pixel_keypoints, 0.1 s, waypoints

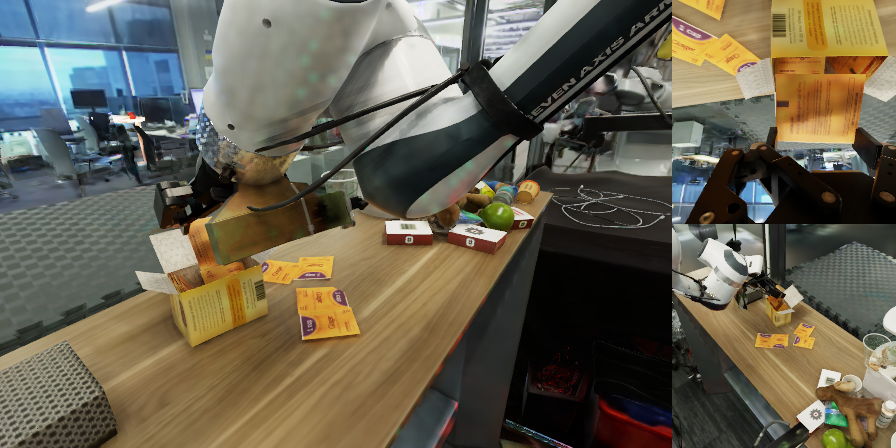R -159 -5 452, -45 40 80, -79 24 -57, 73. Camera 313, -3 -92 -38

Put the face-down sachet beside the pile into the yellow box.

R389435533390492504351507553
